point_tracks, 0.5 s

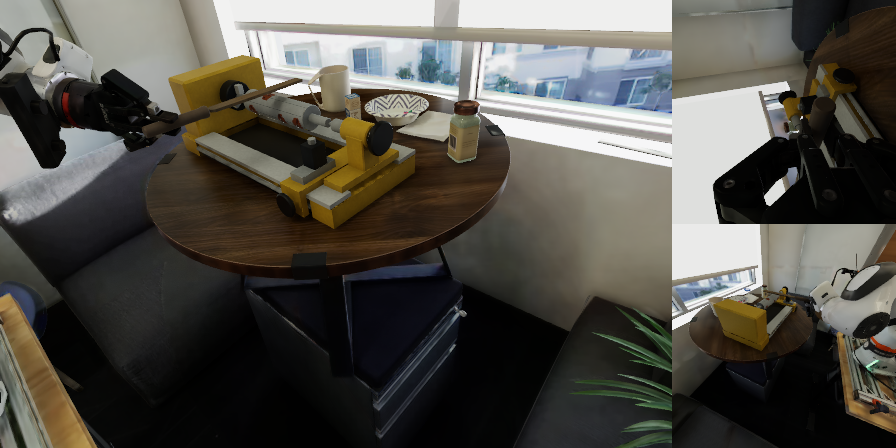R -259 -156 581, 97 23 -9, -10 68 73, 20. Camera 370, -11 -79 -60
0: (98.8, 107.8, 0.592)
1: (166.2, 112.2, 0.567)
2: (172.1, 134.5, 0.596)

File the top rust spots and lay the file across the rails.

0: (86.4, 134.1, 0.592)
1: (155.4, 145.9, 0.575)
2: (158.8, 156.1, 0.590)
